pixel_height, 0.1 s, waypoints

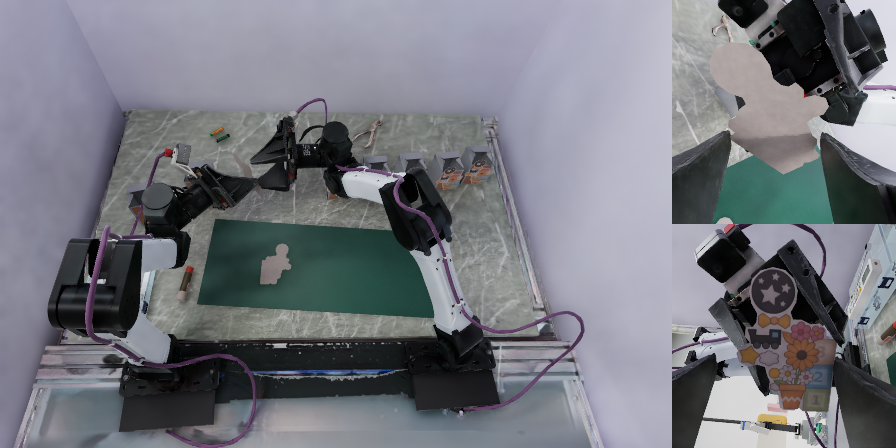R -130 740 543, -99 -6 -14, -7 100 1, 88. L -154 754 522, 67 -5 74, 46 -75 -47, 68. Camera 952, 5 87 49, 100 -6 0

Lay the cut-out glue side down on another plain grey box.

R256173206498497499501 L247180203501502500490
